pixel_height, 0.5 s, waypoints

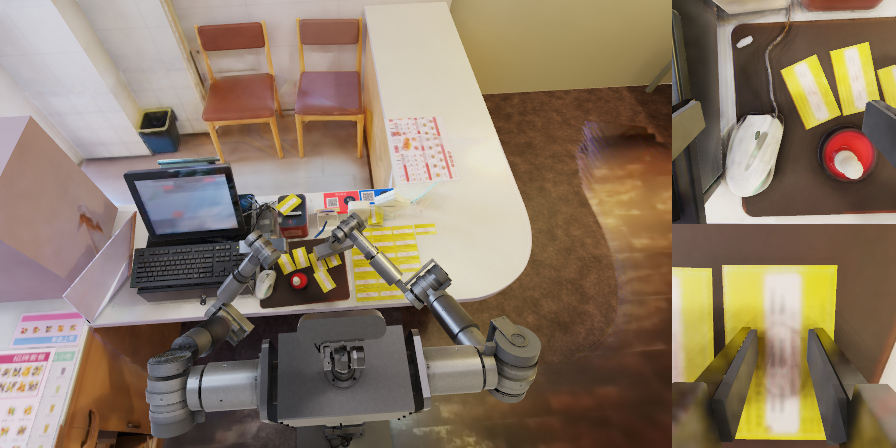R -42 1372 680, -11 96 26, 92 0 38, 23. L -262 1235 622, -2 94 34, 100 0 6, 80. Camera 1390, -1 86 51, 100 2 0

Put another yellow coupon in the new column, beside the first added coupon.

R334256017499502499499 L270251155500499500500
